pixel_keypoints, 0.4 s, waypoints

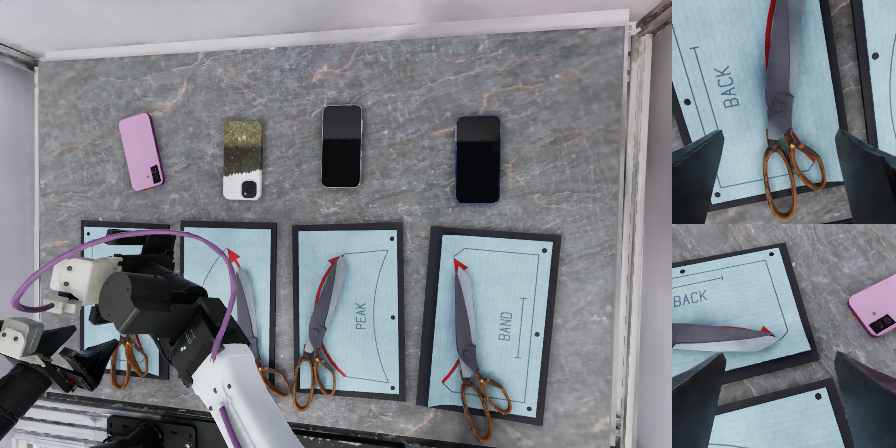R -335 62 626, -84 -25 48, 25 -97 -7, 82. L -429 196 660, 29 -62 73, 96 23 -18, 82. Camera 681, -19 3 -98

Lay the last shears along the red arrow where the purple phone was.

done
